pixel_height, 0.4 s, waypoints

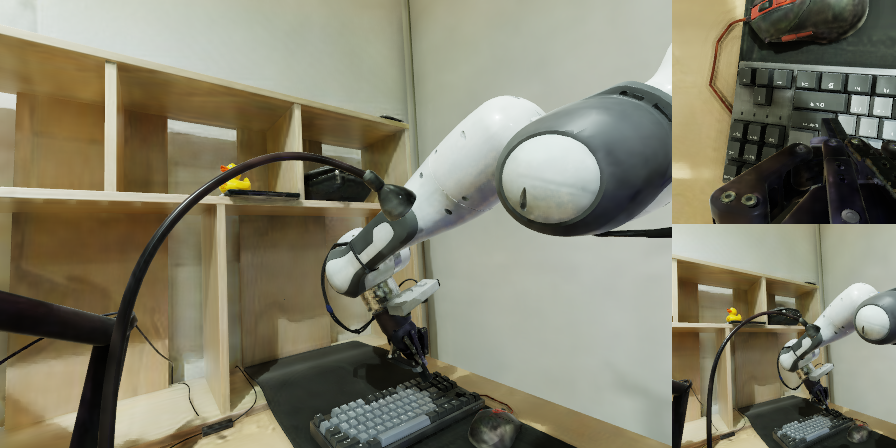R 179 290 662, 43 89 -13, -75 27 -60, 0. Camera 370, 0 -7 100, 100 5 0

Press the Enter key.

R433378069504499492500
